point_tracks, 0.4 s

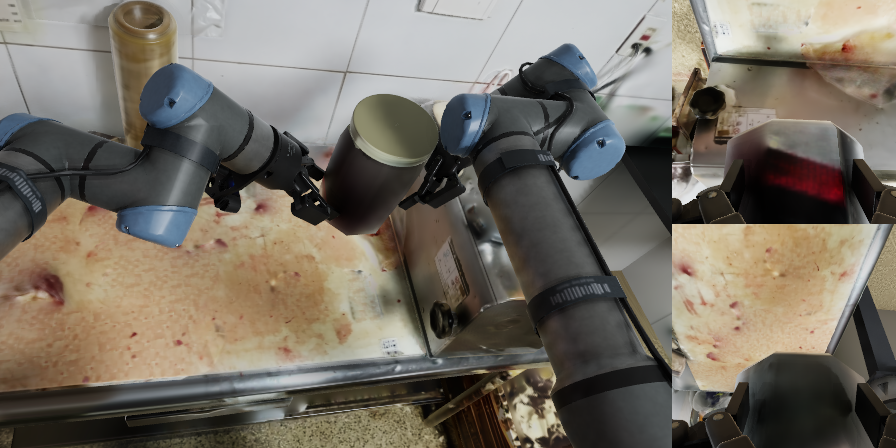R 99 -61 806, -74 50 44, 25 82 -51, 73. L -14 -45 770, 54 31 78, -26 -82 51, 73. Camera 969, 22 -56 -80
0: (457.5, 145.5, 0.753)
1: (387.0, 165.7, 0.830)
2: (404.6, 209.6, 0.782)
10: (279.0, 164.4, 0.676)
11: (319.8, 172.9, 0.794)
12: (334.7, 219.2, 0.746)

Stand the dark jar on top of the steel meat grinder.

0: (461.9, 144.3, 0.747)
1: (390.3, 164.9, 0.822)
2: (408.1, 208.7, 0.775)
10: (284.2, 161.1, 0.673)
11: (324.5, 169.8, 0.790)
12: (339.5, 215.9, 0.744)
